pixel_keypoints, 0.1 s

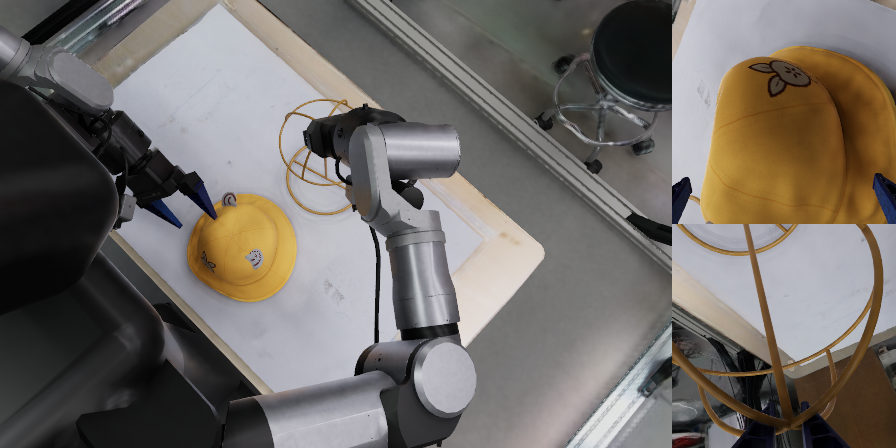R -20 -161 951, -32 -21 92, -93 25 -27, 16. L -260 -7 1077, 53 71 47, -76 15 63, 103. Camera 1168, 1 -26 -96

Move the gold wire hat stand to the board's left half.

R493335498475329496463333500 L314421498339501499381484496
